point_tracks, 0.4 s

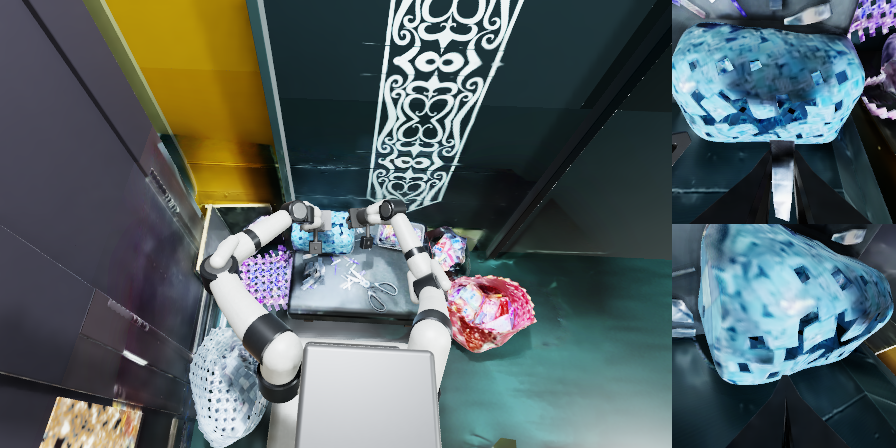R 43 -10 1402, -55 14 82, -82 7 -57, 0. L -67 2 1342, -1 15 99, -100 0 -1, 15. Camera 1340, 0 -51 -86
0: (368.4, 215.8, 1.304)
1: (350.0, 220.9, 1.408)
2: (345.6, 221.3, 1.396)
10: (315.4, 218.9, 1.224)
11: (311.6, 224.5, 1.342)
12: (321.8, 224.4, 1.343)

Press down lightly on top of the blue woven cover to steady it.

0: (368.3, 216.2, 1.309)
1: (349.8, 221.3, 1.412)
2: (345.4, 221.7, 1.401)
10: (315.5, 218.9, 1.224)
11: (312.3, 224.5, 1.342)
12: (321.3, 224.4, 1.343)
